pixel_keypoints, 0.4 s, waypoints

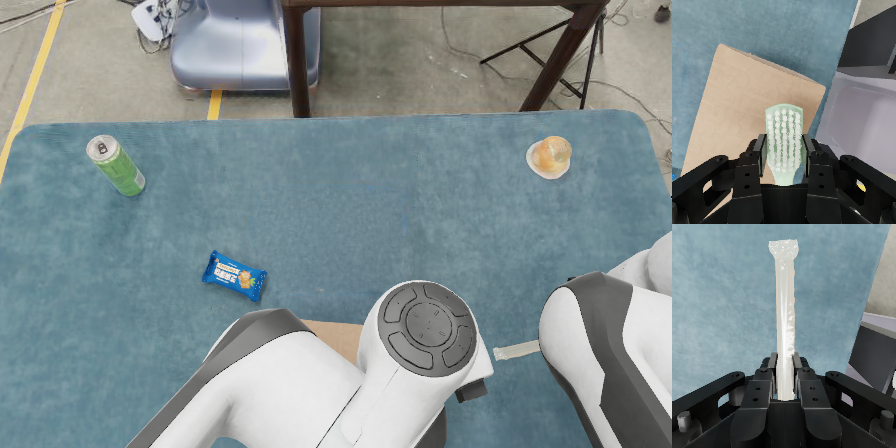R 329 156 644, -1 44 90, 21 88 -43, 12. L 65 219 605, 1 46 89, 28 85 -44, 30. Camera 864, 1 -40 -91

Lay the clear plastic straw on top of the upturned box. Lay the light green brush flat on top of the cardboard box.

R783630503731650501739680504 L592725528578771527571725520
